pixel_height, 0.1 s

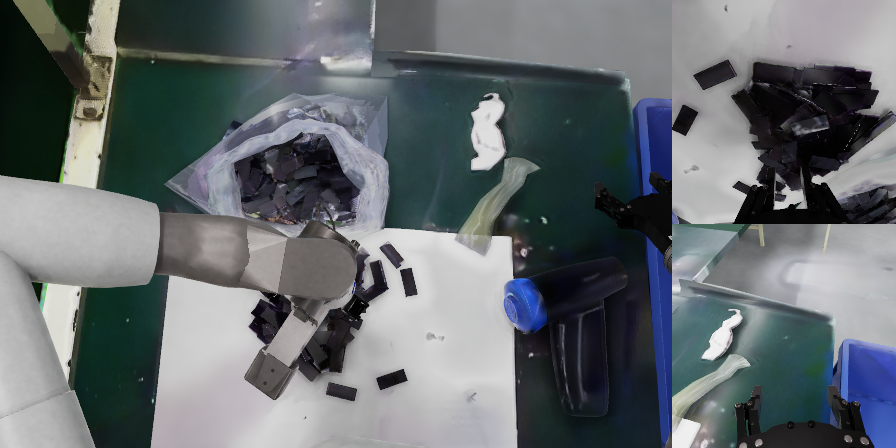R 393 943 345, -18 59 79, 98 2 21, 70. L 3 999 204, 7 99 10, -83 0 56, 27. Camera 1051, 0 96 30, 100 0 0

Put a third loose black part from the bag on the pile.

L340291068501500500501
